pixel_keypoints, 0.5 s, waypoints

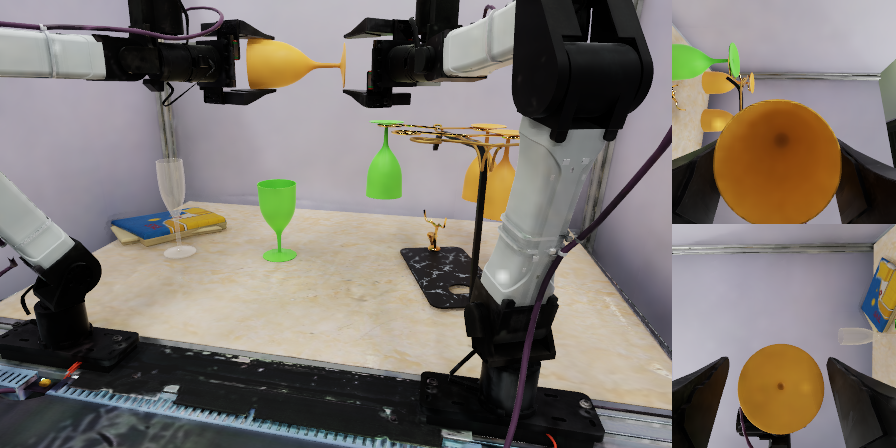R 32 -288 814, -49 -28 83, 0 95 32, 86. L -127 -282 801, 61 -24 75, 1 -95 -32, 82. Camera 403, 0 -94 -33

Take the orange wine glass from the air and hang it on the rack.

R553264480511215480511315481 L374261501428222502430303498
